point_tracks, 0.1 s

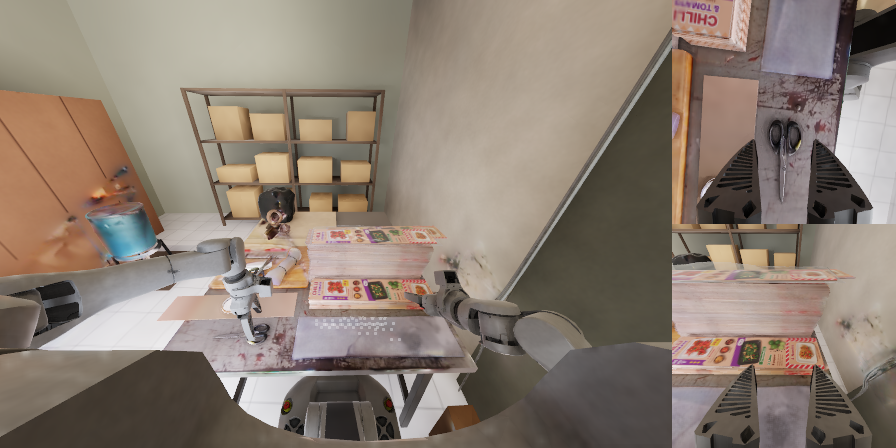R 311 260 690, -1 21 98, 100 0 1, 99. L -297 367 694, 3 88 48, 14 47 -87, 98. Base. Camera 718, 1 -88 -47
0: (438.3, 301.2, 0.573)
1: (404.5, 294.9, 0.690)
2: (436.8, 294.9, 0.690)
10: (247.1, 301.4, 0.636)
11: (251.5, 339.6, 0.642)
12: (259.0, 309.7, 0.745)
base: (0.000, 0.000, 0.000)

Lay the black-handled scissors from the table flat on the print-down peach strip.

0: (438.3, 301.2, 0.572)
1: (404.3, 294.9, 0.689)
2: (436.9, 294.9, 0.690)
10: (247.9, 305.7, 0.636)
11: (251.8, 344.5, 0.639)
12: (259.7, 314.2, 0.743)
